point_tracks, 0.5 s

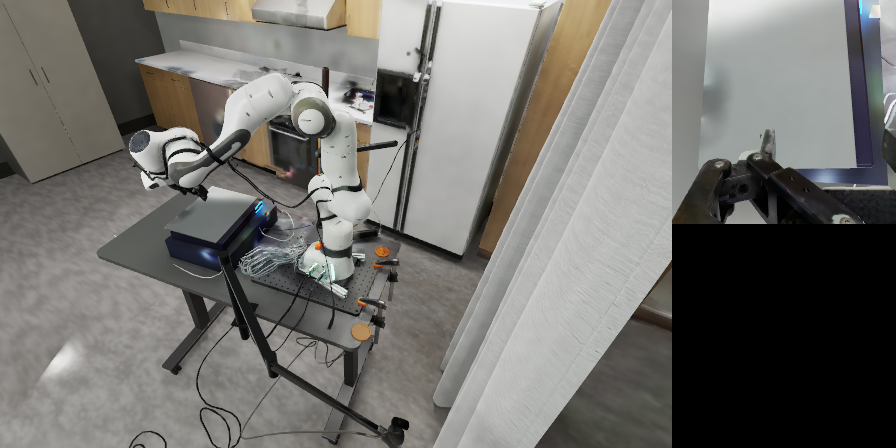R -511 -103 1275, 7 36 93, 94 27 -18, 79. Camera 1027, 0 -79 -61
0: (179.4, 180.2, 1.164)
1: (183.8, 192.3, 1.284)
2: (207.4, 199.4, 1.266)

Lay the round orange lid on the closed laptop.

0: (193.5, 175.4, 1.084)
1: (192.4, 184.7, 1.203)
2: (220.5, 195.8, 1.194)
